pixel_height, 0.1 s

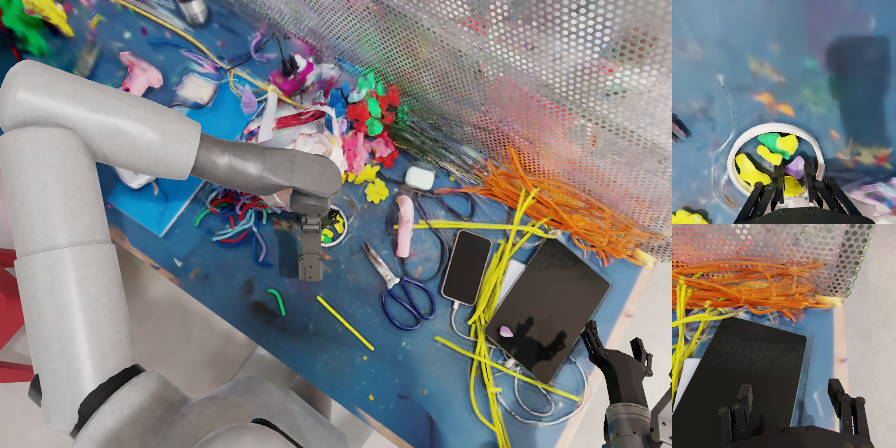R 478 728 -20, 31 55 77, 93 1 -38, 72. L -39 832 205, -1 100 0, -100 -1 3, 19. Camera 846, 0 97 24, 100 0 0

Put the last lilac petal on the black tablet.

L320222028500500500494
